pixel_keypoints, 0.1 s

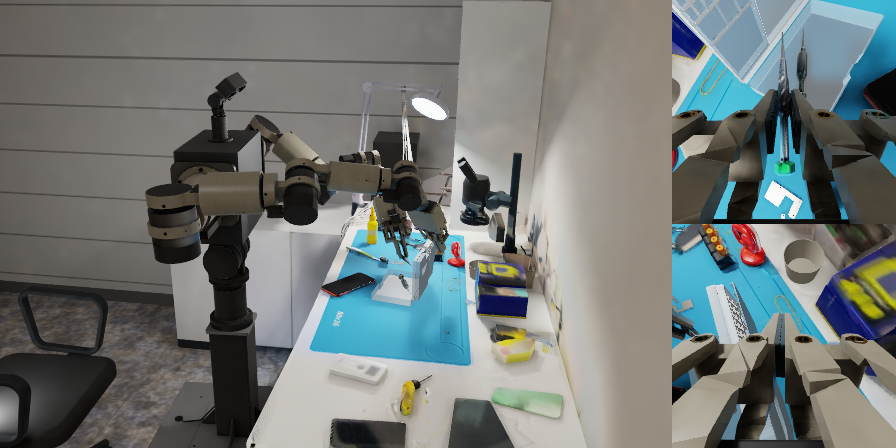R 288 63 1764, 39 61 69, 75 23 -62, 0. L 196 85 1892, 24 91 -33, -97 21 -13, 10. Camera 800, 0 -94 -34

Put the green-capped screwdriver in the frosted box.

R592494500601533500607536500 L549496483558553481565550481
